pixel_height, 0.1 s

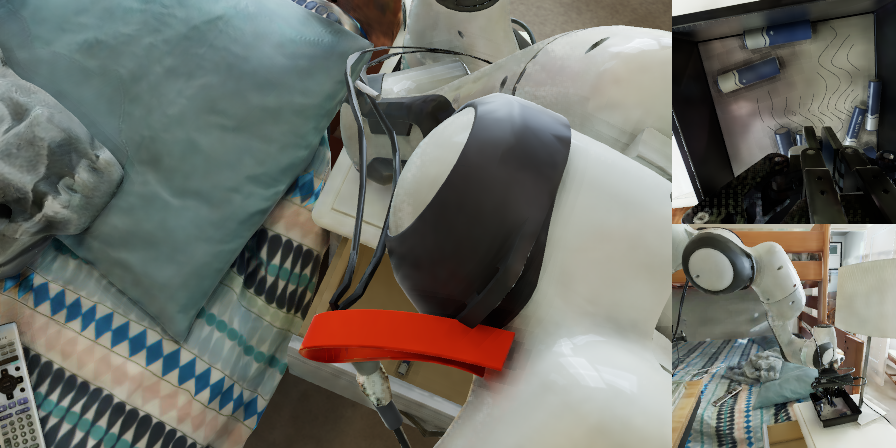R 113 916 536, 1 99 15, -59 13 -79, 10. Camera 1123, 0 91 41, 100 0 0

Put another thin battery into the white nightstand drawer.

R432123254497500500491
